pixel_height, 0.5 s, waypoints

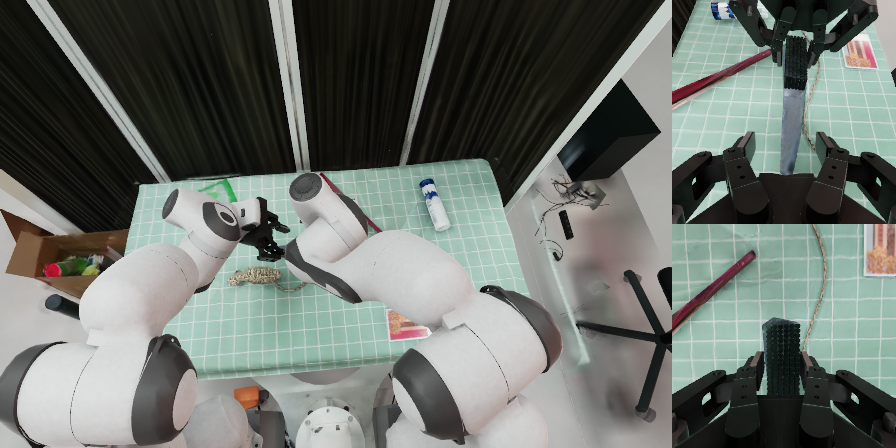R -1 1018 415, 18 98 4, 7 3 -100, 34. L -134 1002 414, 64 77 6, 12 -2 -99, 59. Camera 1179, 0 91 42, 100 0 0

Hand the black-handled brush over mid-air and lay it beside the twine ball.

R334238157497497501466 L291243157502502503499
